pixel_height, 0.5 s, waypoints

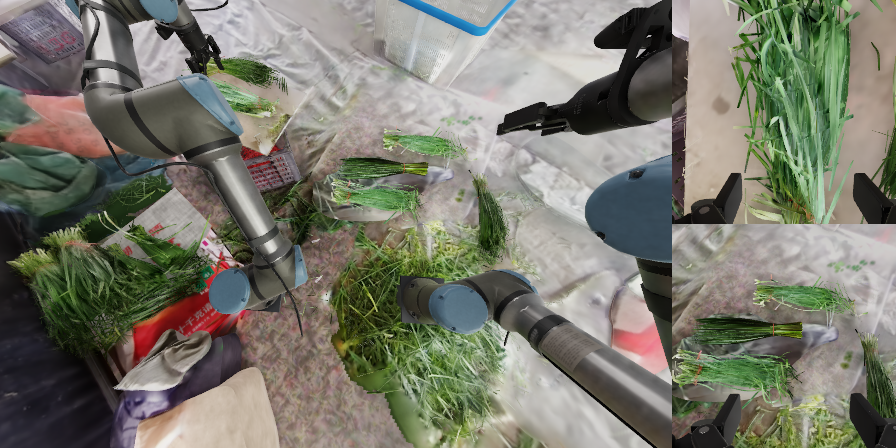R 381 330 298, 2 88 47, 100 0 -3, 88. L -482 545 766, -1 100 0, 30 0 95, 87. Camera 946, -2 96 28, 100 2 0

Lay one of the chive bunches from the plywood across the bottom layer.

R521131616 L222093318499498499501
